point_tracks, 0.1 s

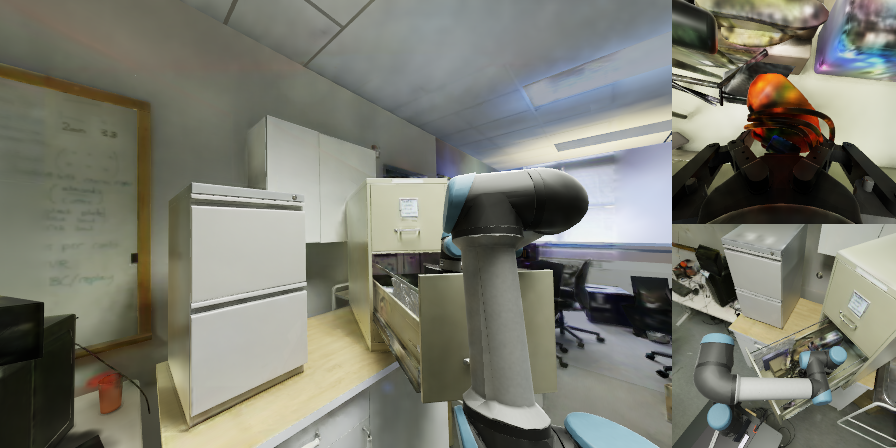R 423 331 893, -11 99 -5, -18 3 98, 85. Camera 543, -2 -100 3
0: (448.8, 278.9, 0.899)
1: (455.4, 315.2, 0.841)
2: (437.9, 306.0, 0.944)

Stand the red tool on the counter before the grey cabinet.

0: (448.3, 280.1, 0.899)
1: (454.9, 316.4, 0.841)
2: (437.4, 307.1, 0.944)
